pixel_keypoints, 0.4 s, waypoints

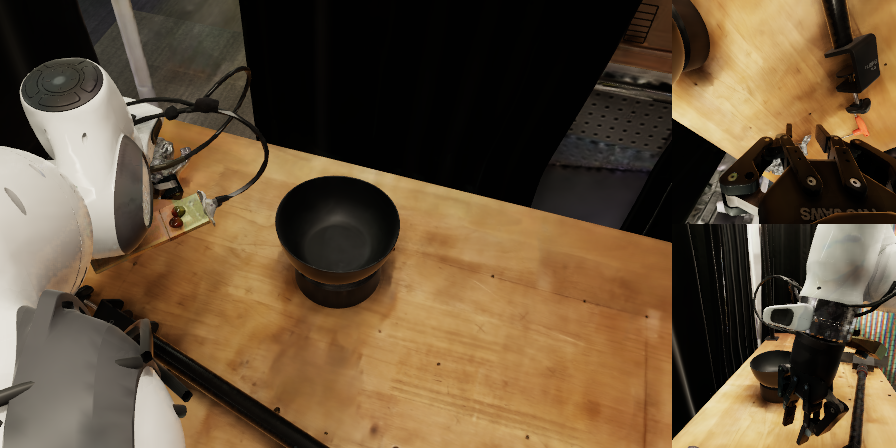R -260 9 898, -5 40 92, -88 41 -22, 34. Camera 834, 0 -61 -79

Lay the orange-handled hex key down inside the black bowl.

R238499505250530504224569489
